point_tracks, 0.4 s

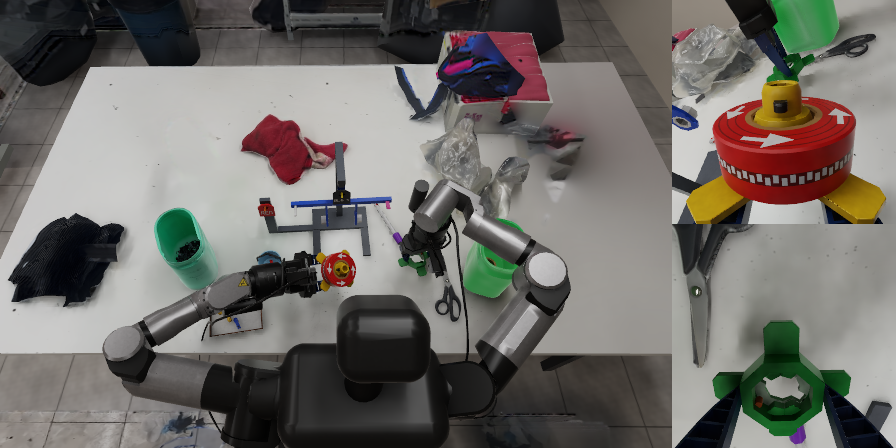R 239 92 1197, 1 51 86, -97 22 -13, 61. L -8 128 1124, 90 -9 44, 15 98 -11, 44. Camera 1157, -1 -51 -86
0: (424.6, 235.6, 1.094)
1: (430.2, 252.2, 1.202)
2: (404.1, 258.6, 1.192)
10: (292.0, 276.7, 1.072)
11: (334.7, 281.9, 1.121)
12: (331.3, 259.0, 1.128)

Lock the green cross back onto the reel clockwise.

0: (423.5, 235.3, 1.088)
1: (426.0, 252.2, 1.196)
2: (405.4, 258.2, 1.186)
10: (292.1, 276.7, 1.072)
11: (334.1, 277.6, 1.122)
12: (331.9, 263.2, 1.126)
